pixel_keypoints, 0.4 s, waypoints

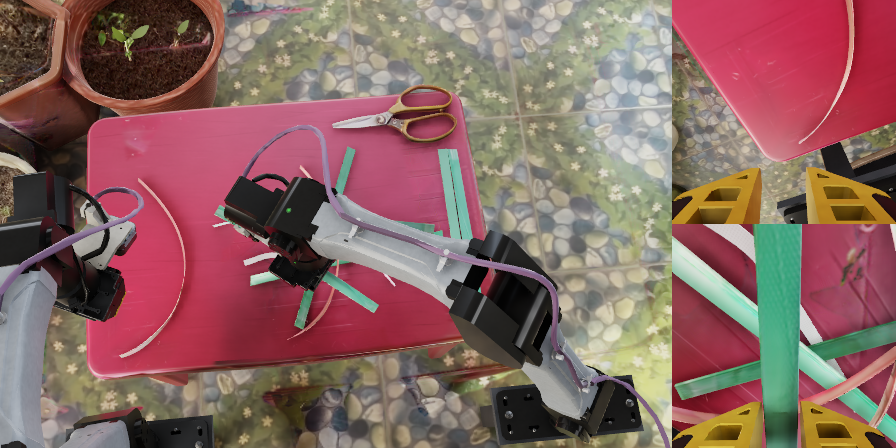R -36 62 981, 1 30 95, 54 -80 24, 15. L -316 97 893, 0 30 95, 94 32 -10, 18. Camera 1013, 0 -30 -95

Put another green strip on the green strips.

R475527480475569484482551481 L230579500280617499251601500
